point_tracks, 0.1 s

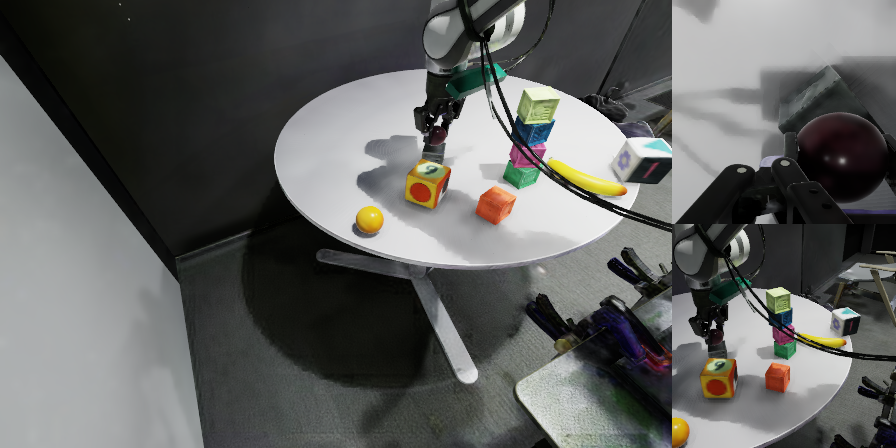R 254 -222 825, 10 70 71, -87 41 -28, 53. Camera 540, -9 -69 -71
0: (442.3, 89.8, 0.740)
1: (446.8, 132.0, 0.835)
2: (424.5, 141.4, 0.814)

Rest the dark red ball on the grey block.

0: (441.0, 95.3, 0.749)
1: (439.2, 138.8, 0.839)
2: (429.4, 143.0, 0.830)
